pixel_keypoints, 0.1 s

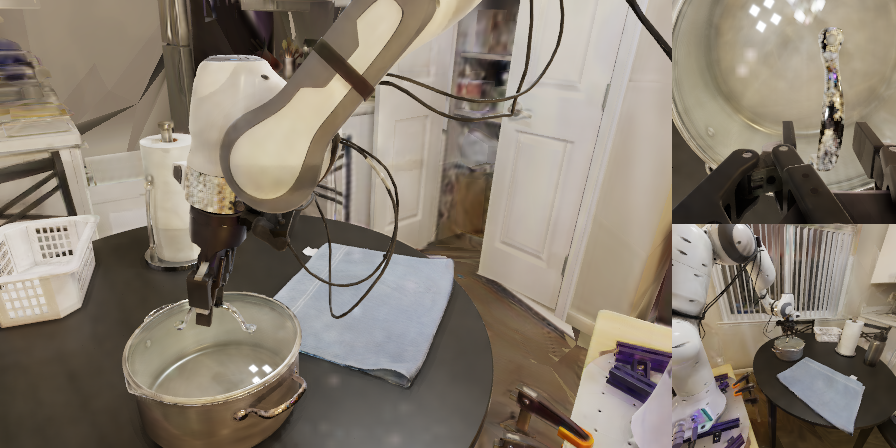R -180 121 648, -19 89 41, -8 40 -91, 45. Camera 539, 0 -91 -41

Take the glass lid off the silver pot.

R383516498384607501368649495
